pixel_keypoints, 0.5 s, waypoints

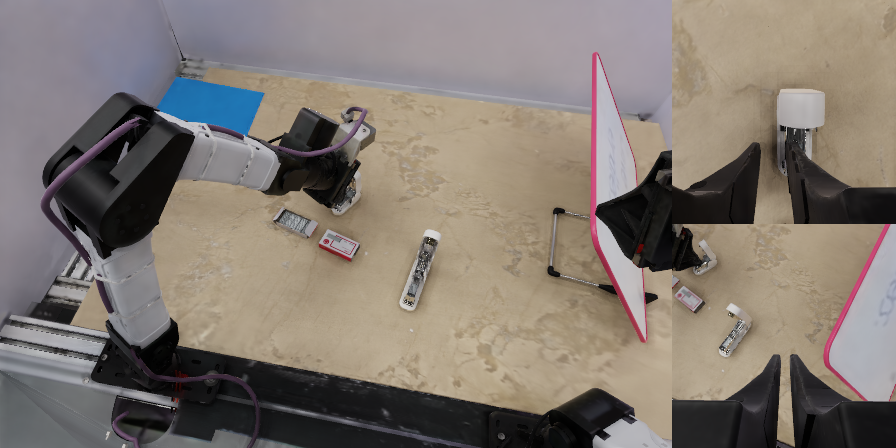R 279 -18 432, -15 -51 84, 99 -14 9, 7. L 3 -62 848, 47 -3 88, 73 58 -37, 20. Camera 711, 0 -54 -84

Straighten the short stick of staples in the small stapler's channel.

R872585500766476501787472500 L470446497511459496494441498
